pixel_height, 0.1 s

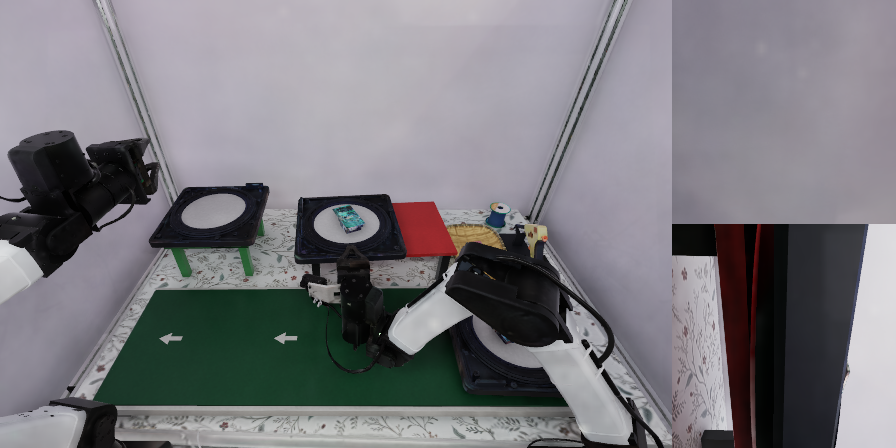R 22 534 562, -2 0 100, -3 -100 0, 66. L -345 264 566, 9 2 100, 0 -100 2, 41. Camera 667, -1 60 80, 100 2 0

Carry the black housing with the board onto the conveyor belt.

R350259140501498502499 L147154404500500500499
